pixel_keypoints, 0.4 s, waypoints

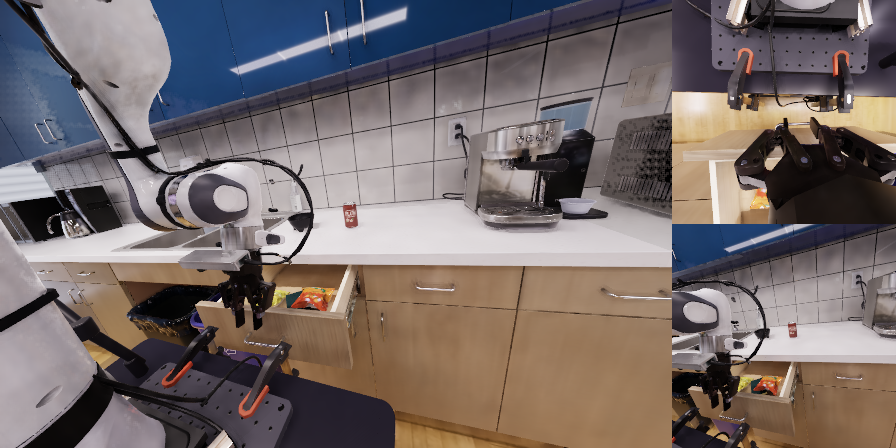R -196 222 443, 6 100 3, -96 5 29, 44. Camera 464, -14 -94 -30

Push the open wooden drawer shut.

R412572528430651529404647531
